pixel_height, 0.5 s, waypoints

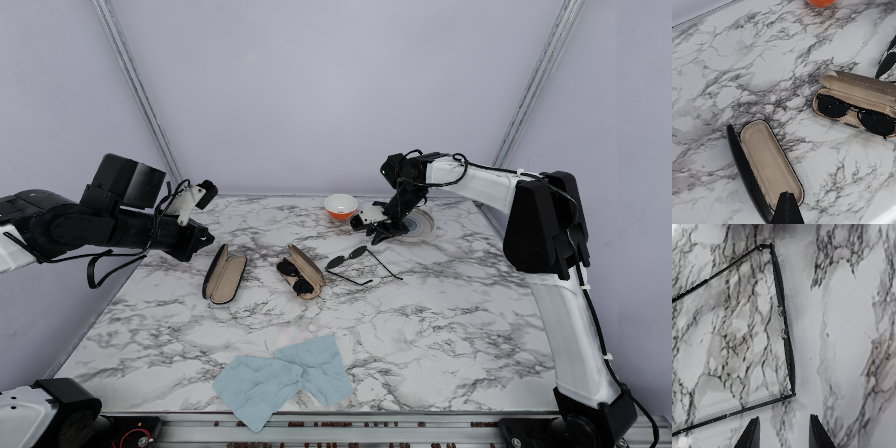R 108 479 516, -45 89 2, -37 -21 90, 29. L -260 369 388, 30 72 63, 88 5 -47, 0. Camera 571, 1 64 77, 100 -1 0

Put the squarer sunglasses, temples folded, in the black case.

R364243068507494504499
